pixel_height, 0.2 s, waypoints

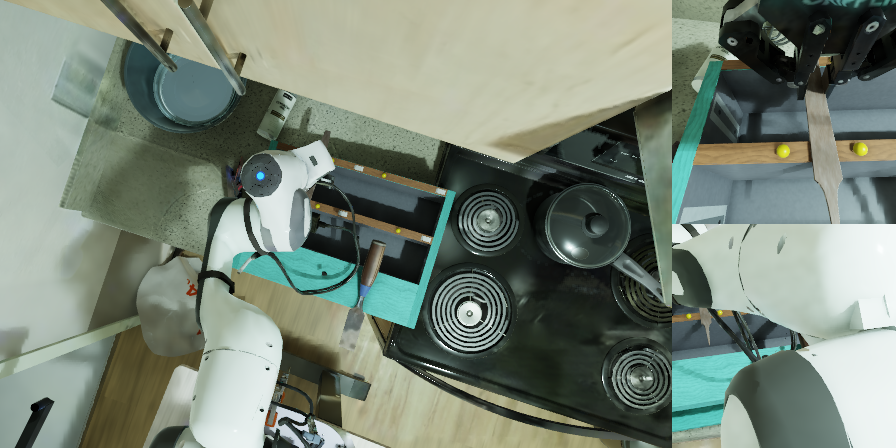R -56 1042 168, 20 97 16, 94 -15 -30, 22. Camera 1172, 0 100 5, 100 0 0

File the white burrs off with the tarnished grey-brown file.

R311188123499499500478
